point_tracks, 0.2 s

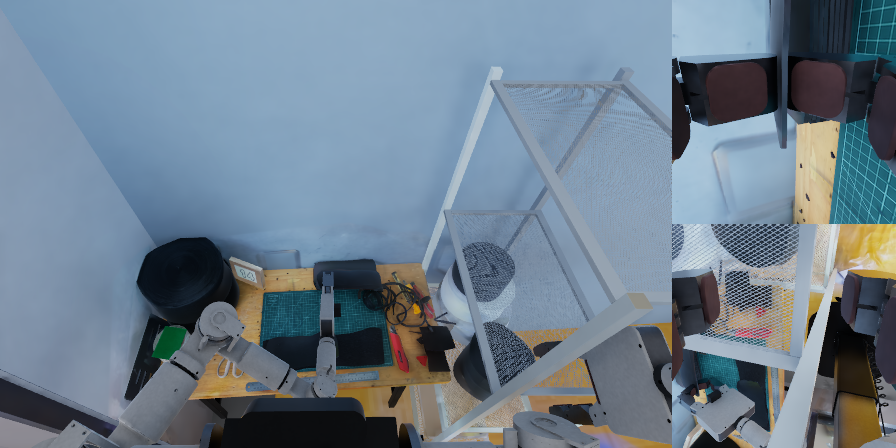R 459 334 741, -2 41 91, 2 91 -41, 101. L -26 215 1298, 0 -48 88, -1 88 48, 4. Camera 1195, 1 -64 -77
0: (590.1, 380.4, 0.631)
1: (544.0, 350.4, 0.765)
2: (559.3, 412.7, 0.716)
10: (328.2, 303.4, 1.192)
11: (328.9, 284.2, 1.304)
12: (329.0, 279.1, 1.292)

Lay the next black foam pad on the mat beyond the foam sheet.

0: (589.8, 379.2, 0.631)
1: (543.8, 349.3, 0.765)
2: (559.0, 411.5, 0.716)
10: (328.2, 302.6, 1.186)
11: (329.0, 283.1, 1.297)
12: (329.0, 278.1, 1.286)
